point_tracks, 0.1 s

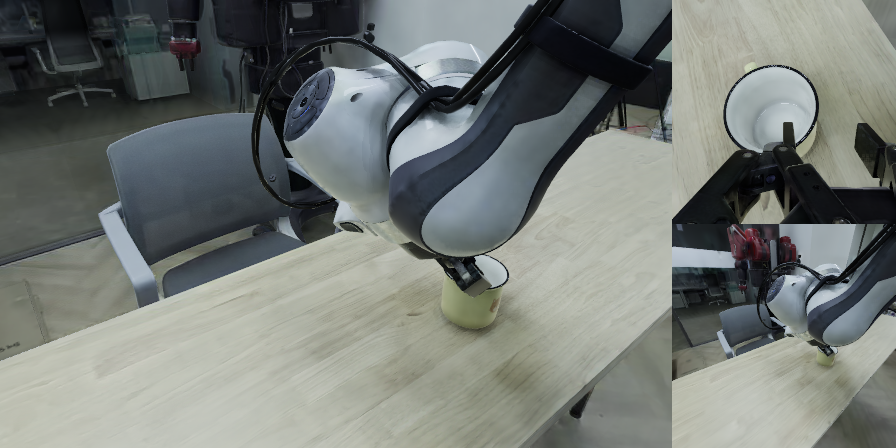R 182 64 572, 61 47 64, 28 62 -73, 46. Camera 473, -1 -86 -50
0: (429.7, 230.1, 0.495)
1: (459.3, 255.1, 0.596)
2: (484.6, 289.5, 0.548)

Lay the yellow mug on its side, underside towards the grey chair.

0: (444.7, 242.9, 0.521)
1: (469.8, 265.6, 0.622)
2: (494.9, 299.4, 0.573)
